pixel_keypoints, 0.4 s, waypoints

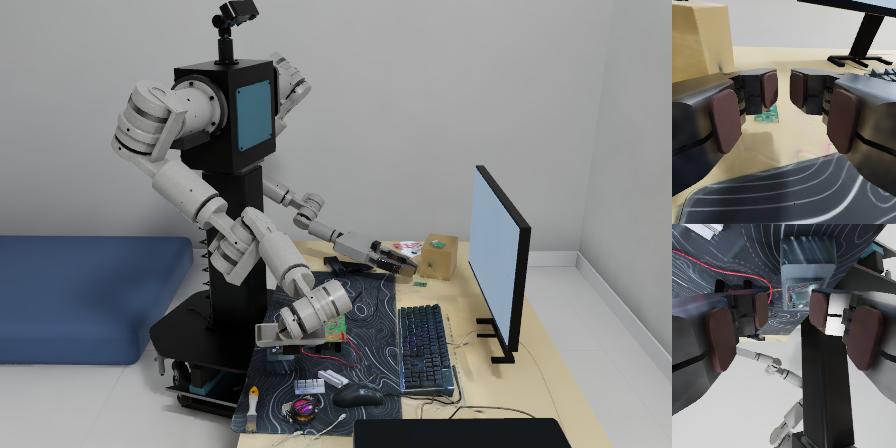R -117 306 1673, -8 26 96, -100 0 -8, 52. L 266 161 2207, 88 37 -29, -39 23 -89, 24. Camera 962, 0 -94 -34

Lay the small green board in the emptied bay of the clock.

R455670500468676500443676500 L549556499578579498583572502
